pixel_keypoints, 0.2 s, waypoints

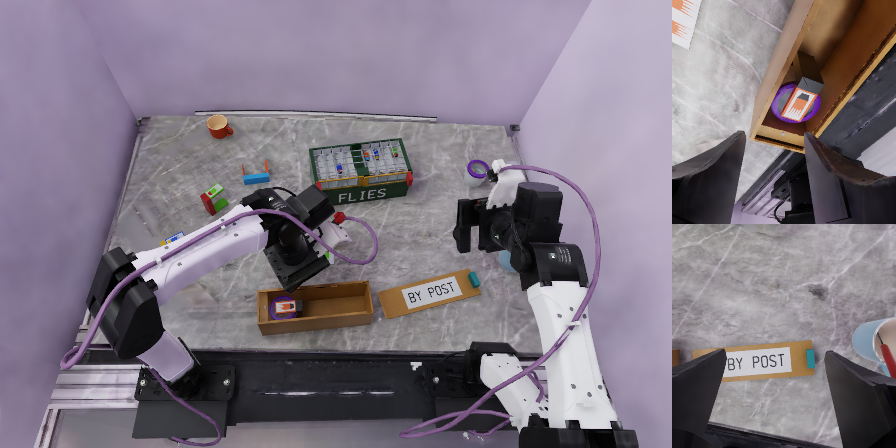R 284 9 845, -16 -32 93, 98 -15 11, 84. L -99 112 877, 13 46 88, 49 74 -46, 49. Camera 965, 2 -51 -86

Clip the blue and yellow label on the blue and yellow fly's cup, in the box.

R673541500615512500666501500 L430531503454580510430552499
